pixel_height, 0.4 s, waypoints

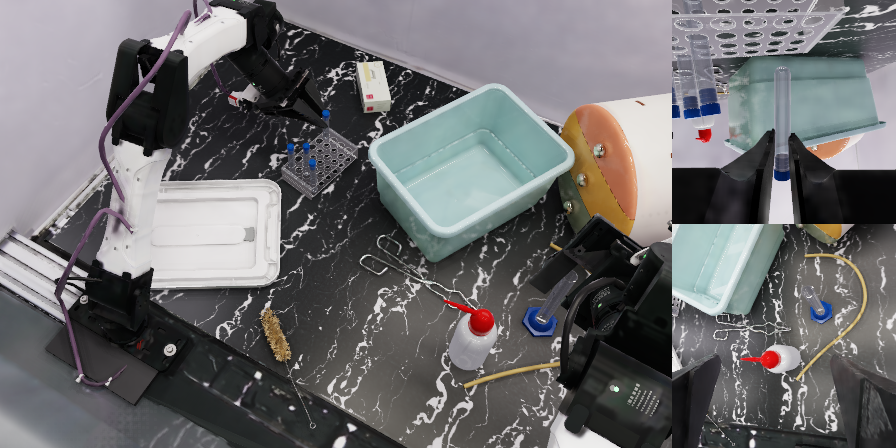R 286 645 329, 28 53 80, 81 31 -49, 89. L -29 863 765, 61 76 -23, 48 -13 87, 11. Camera 975, 0 85 53, 100 0 0

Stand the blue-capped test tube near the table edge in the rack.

R591283330500500500500 L319114116482488497489
